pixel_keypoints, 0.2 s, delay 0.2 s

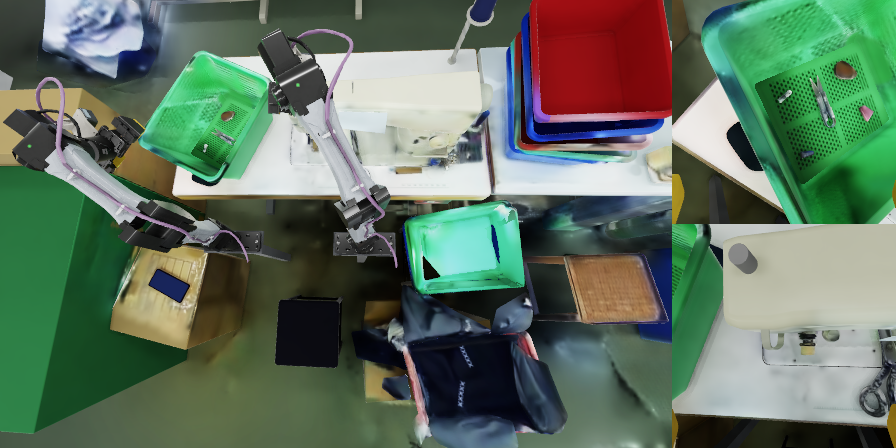R -86 -295 687, -9 -29 95, 99 5 10, 93. L -555 -216 744, 5 -40 92, 73 -61 -30, 93. Camera 952, -7 -19 -98

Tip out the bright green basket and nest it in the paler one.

R416334583411328571448347565 L236435495269375456276431499
